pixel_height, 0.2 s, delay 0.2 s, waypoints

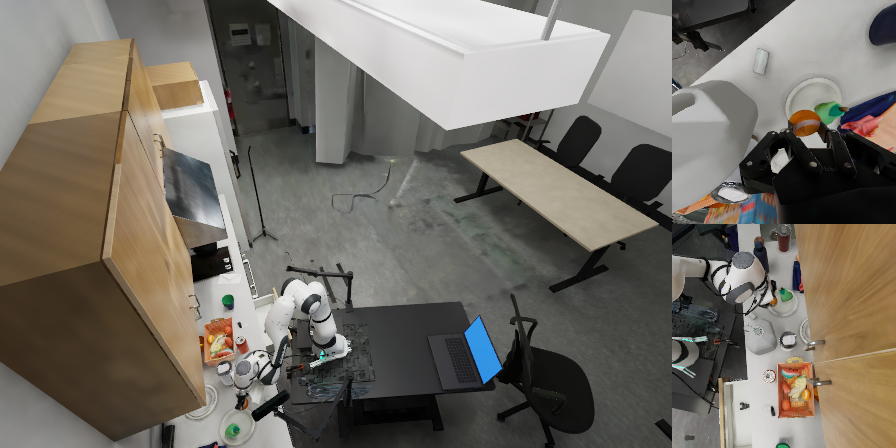R -480 1854 676, -16 98 -8, -16 -10 -98, 47. Camera 2001, 0 67 74, 100 0 0

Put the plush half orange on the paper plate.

R244411098499503501460
